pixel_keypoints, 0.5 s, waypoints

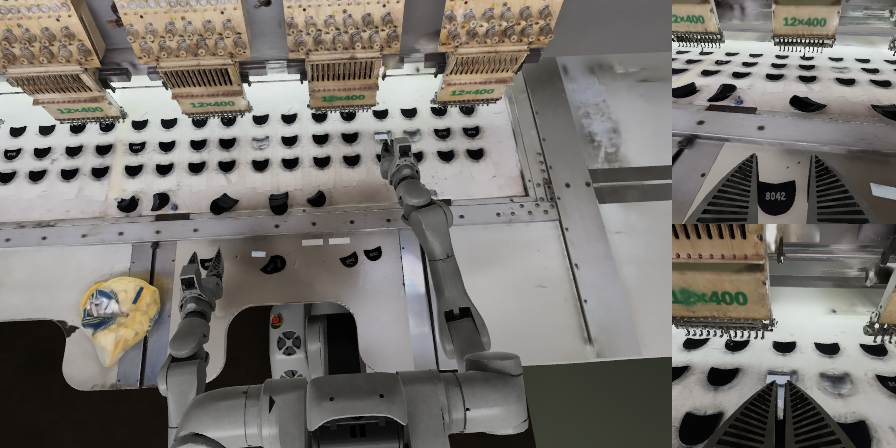R 162 -243 1305, -9 -59 80, 99 -10 4, 7. L -361 88 1209, -13 -56 82, 99 -16 5, 58. Camera 1214, 0 -35 -94

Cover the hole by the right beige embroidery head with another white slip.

R579388524569361522574361521 L389588506411543503381545506
